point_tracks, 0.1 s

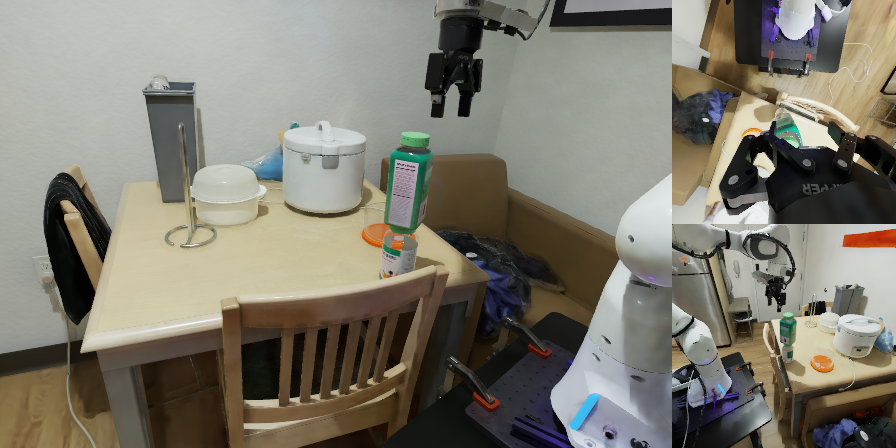R 210 -194 752, -4 95 30, -71 18 -68, 88. Camera 531, 5 -91 -42
0: (459.0, 46.9, 0.716)
1: (465.2, 117.6, 0.789)
2: (434.6, 118.1, 0.715)

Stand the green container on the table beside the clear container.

0: (433.9, 45.0, 0.754)
1: (441.4, 110.5, 0.835)
2: (407.6, 113.7, 0.767)
